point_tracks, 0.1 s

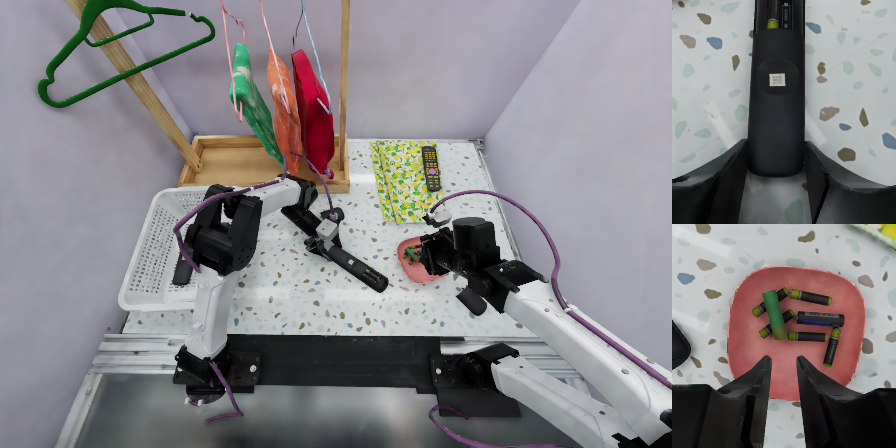R 245 88 661, -22 -17 96, 93 -35 15, 20. L -4 82 732, 74 66 14, -56 72 -41, 46. Camera 703, 0 -47 -88
0: (457.8, 272.5, 0.546)
1: (420.3, 259.3, 0.658)
2: (433.0, 253.9, 0.664)
10: (304.3, 224.8, 0.715)
11: (328.2, 260.0, 0.719)
12: (340.7, 243.0, 0.746)

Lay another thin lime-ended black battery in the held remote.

0: (464.0, 274.3, 0.562)
1: (428.1, 257.1, 0.674)
2: (441.1, 253.4, 0.678)
10: (304.3, 224.8, 0.715)
11: (332.6, 254.0, 0.728)
12: (336.5, 248.8, 0.737)
